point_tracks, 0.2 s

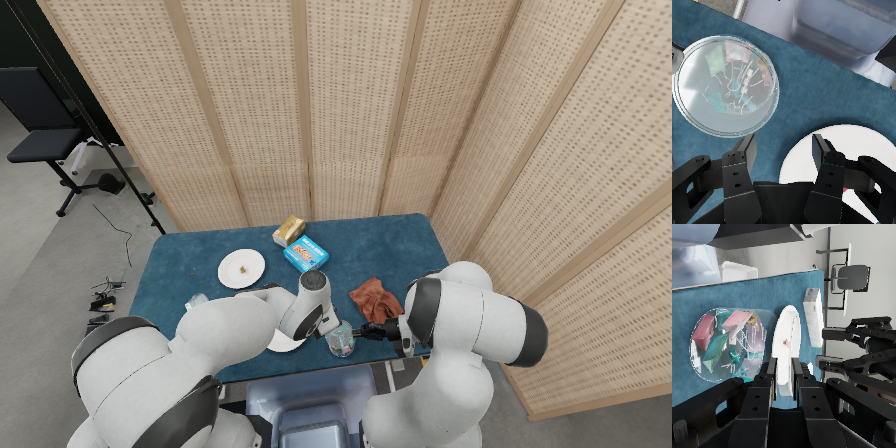R 76 388 984, -94 21 28, -35 -62 -70, 12. L -60 361 975, 0 66 75, -86 39 -34, 50. Camera 1108, 3 -65 -76
0: (390.9, 329.8, 0.950)
1: (358.7, 335.0, 0.995)
2: (356.0, 331.8, 0.972)
10: (317.4, 312.5, 0.885)
11: (310.2, 331.8, 0.963)
12: (327.6, 321.7, 0.987)

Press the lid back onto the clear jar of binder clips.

0: (390.9, 330.0, 0.948)
1: (358.1, 334.5, 0.989)
2: (356.4, 332.6, 0.975)
10: (315.7, 315.8, 0.878)
11: (307.7, 334.9, 0.956)
12: (325.2, 324.4, 0.981)
